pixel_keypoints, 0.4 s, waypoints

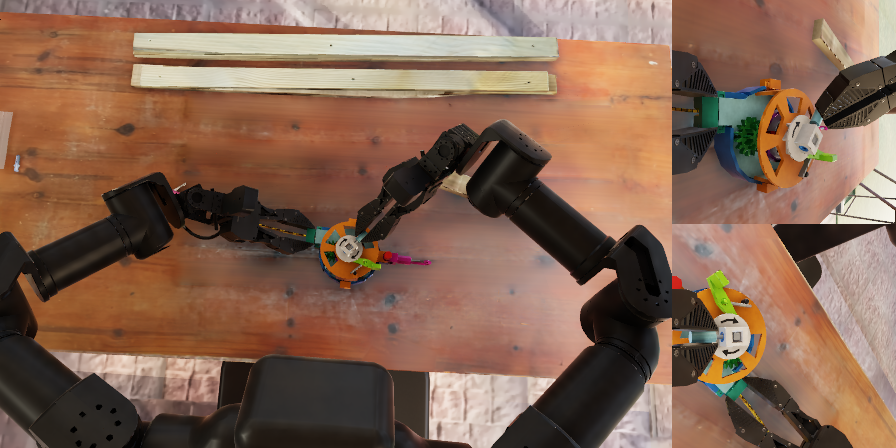R 56 16 1042, -50 59 63, -65 -74 17, 11. L -62 23 1122, 82 21 54, -10 97 -23, 30. Camera 1122, 0 -23 -97

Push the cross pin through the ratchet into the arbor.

R565457499532522500525509498 L417497500469524503470510497
